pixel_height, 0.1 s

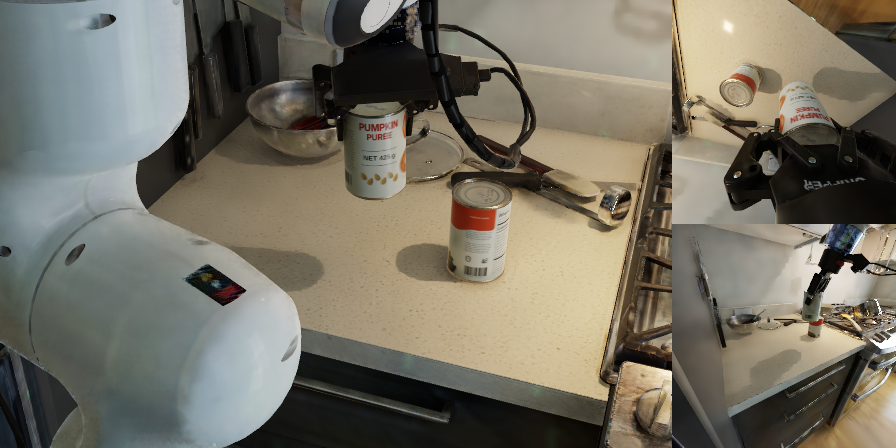R 43 492 984, -1 94 35, -100 2 -9, 76. Camera 698, 0 53 85, 100 0 0

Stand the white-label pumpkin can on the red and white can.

R400116224500497503460
